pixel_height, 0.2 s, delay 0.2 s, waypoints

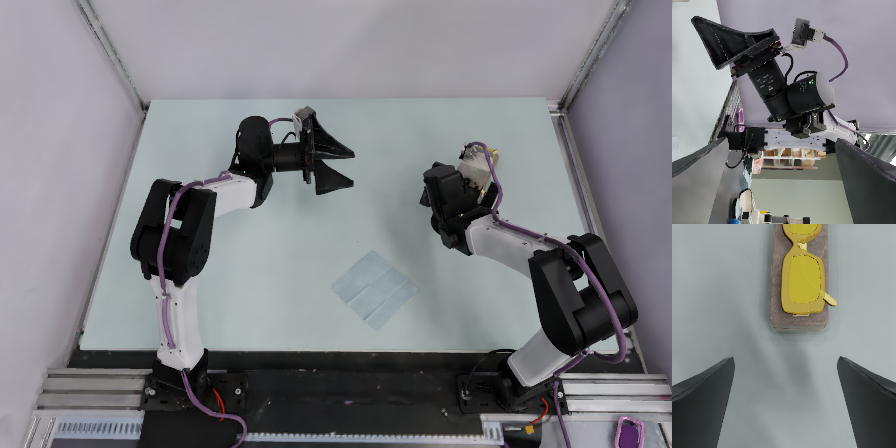R 246 854 560, 37 49 78, 90 2 -44, 86. L 3 737 560, 100 1 8, 1 -100 2, 87. Camera 944, -2 86 50, 100 2 0

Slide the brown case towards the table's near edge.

R461199091498504497501 L347167208500500500500
